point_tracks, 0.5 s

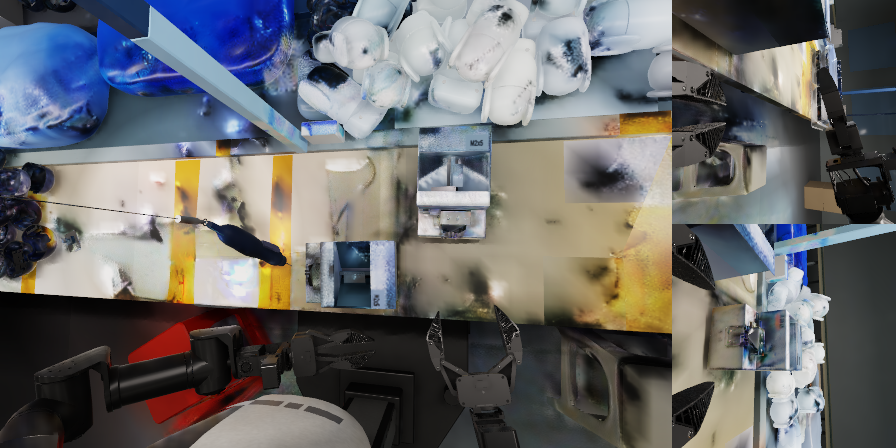R 230 143 685, -8 -94 32, 97 -15 -20, 92. L 71 258 816, 99 -12 -4, 12 99 -4, 18. Camera 849, -27 -7 -96
0: (479.1, 377.1, 0.647)
1: (433.2, 308.1, 0.696)
2: (498.8, 301.1, 0.674)
10: (313.3, 352.3, 0.820)
11: (370.6, 355.3, 0.815)
12: (368.5, 337.3, 0.817)

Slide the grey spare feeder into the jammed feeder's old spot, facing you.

0: (479.1, 376.8, 0.647)
1: (433.6, 307.6, 0.696)
2: (499.1, 300.9, 0.674)
10: (323.8, 343.3, 0.815)
11: (381.7, 346.0, 0.810)
12: (379.3, 327.6, 0.812)
